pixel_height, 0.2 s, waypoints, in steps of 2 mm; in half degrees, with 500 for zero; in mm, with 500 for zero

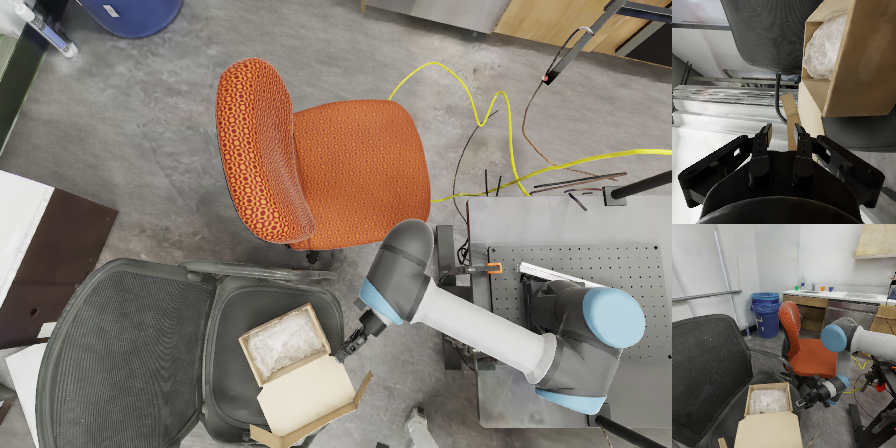R 10 1236 -200, -70 0 -71, -3 100 3, 36. Camera 1868, 0 99 15, 100 0 0

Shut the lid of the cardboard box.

R344353308497501500501
